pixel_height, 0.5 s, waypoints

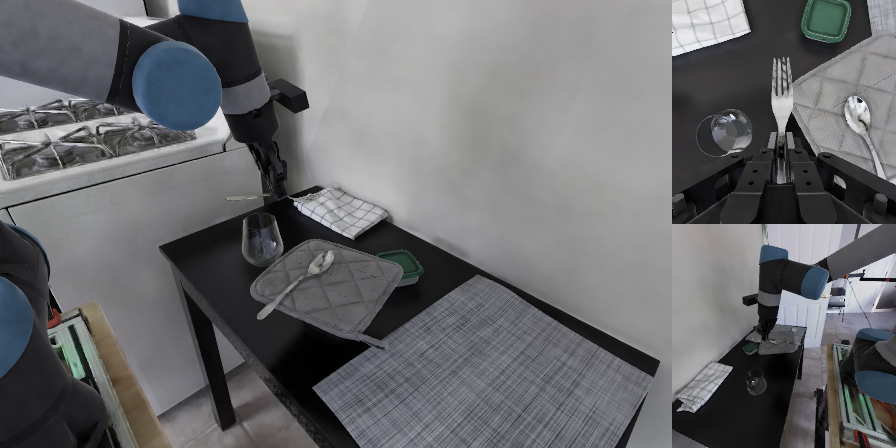R -100 293 584, 20 97 15, 50 4 -87, 7. Camera 527, 0 53 85, 100 -1 0

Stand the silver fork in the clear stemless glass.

R268185214479507557493
